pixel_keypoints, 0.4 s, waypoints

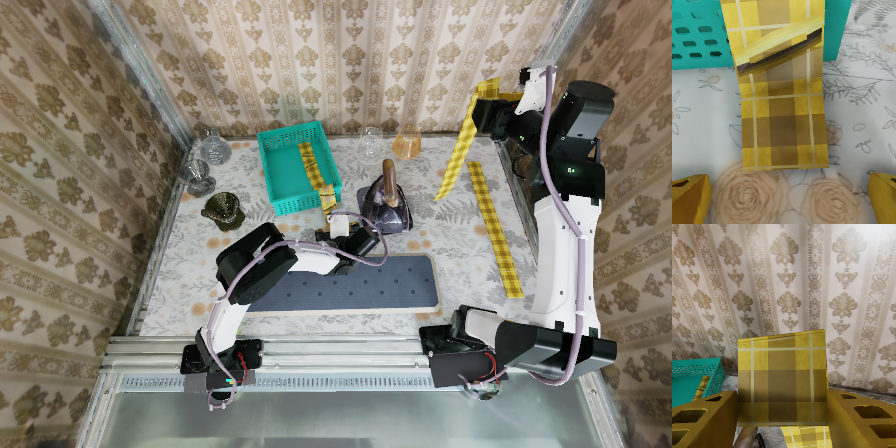R 303 -240 606, -27 -72 64, 96 -21 17, 44. L -1 15 961, -16 -47 87, 98 -19 8, 76. Camera 852, -3 -50 -87

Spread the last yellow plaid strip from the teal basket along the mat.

R705320498669260483680259466 L507538501515504502484513502
